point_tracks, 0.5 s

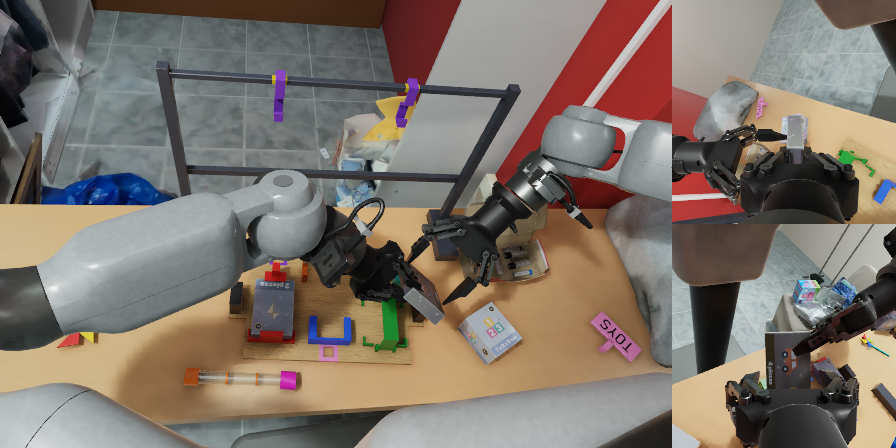R 140 94 779, -66 71 24, -75 -65 -14, 89. L 125 108 753, 67 42 61, -66 71 24, 16. Camera 873, 14 -55 -83
0: (481.3, 230.1, 0.750)
1: (450.1, 305.9, 0.786)
2: (400.1, 262.1, 0.771)
10: (368.6, 265.9, 0.680)
11: (410.1, 303.1, 0.757)
12: (426.6, 287.3, 0.749)

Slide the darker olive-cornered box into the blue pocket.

0: (477.0, 234.7, 0.753)
1: (446.2, 310.1, 0.789)
2: (396.2, 266.5, 0.773)
10: (368.7, 265.9, 0.680)
11: (411.7, 301.8, 0.756)
12: (425.3, 288.7, 0.749)
